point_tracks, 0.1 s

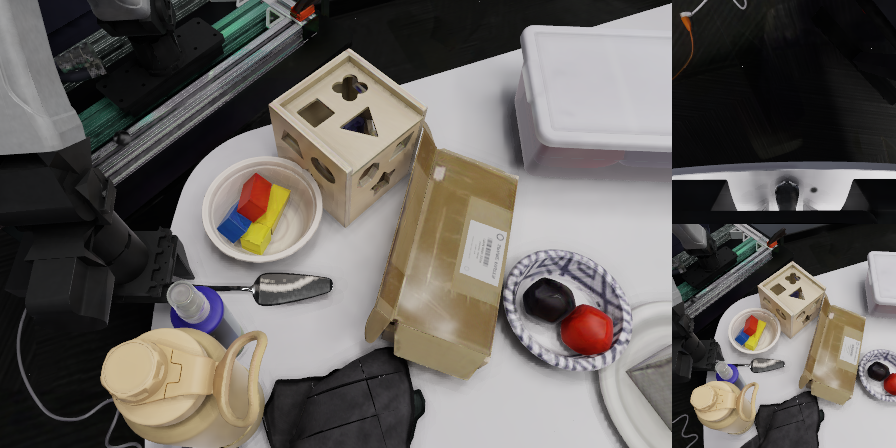R -193 81 599, 0 45 89, 1 -89 45, 30. Camera 582, 0 -45 -89
0: (152.4, 250.0, 0.491)
1: (182.6, 306.2, 0.587)
2: (188.6, 269.3, 0.610)

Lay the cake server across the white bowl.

0: (153.6, 251.2, 0.494)
1: (185.4, 294.9, 0.597)
2: (187.7, 280.1, 0.606)
